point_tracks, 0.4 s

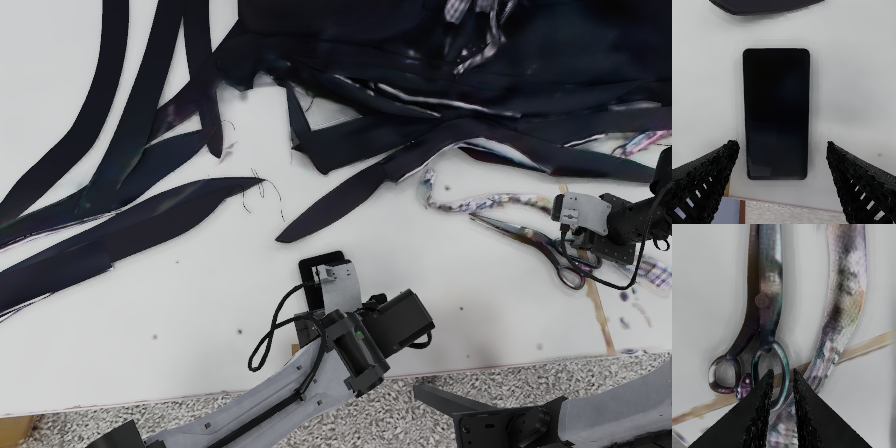R 424 28 750, -16 24 96, 32 -90 28, 22. L 7 147 692, -9 -4 100, 97 -22 7, 93. Camera 750, 1 -29 -96
0: (635.9, 223.1, 0.635)
1: (577.3, 251.0, 0.744)
2: (581.2, 228.9, 0.756)
10: (349.3, 338.6, 0.572)
11: (374.7, 307.5, 0.696)
12: (306.2, 323.9, 0.687)

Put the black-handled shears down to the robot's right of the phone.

0: (631.6, 223.1, 0.646)
1: (573.7, 251.0, 0.755)
2: (577.5, 229.4, 0.767)
10: (344.5, 341.5, 0.558)
11: (371.5, 310.4, 0.682)
12: (301.0, 327.3, 0.673)
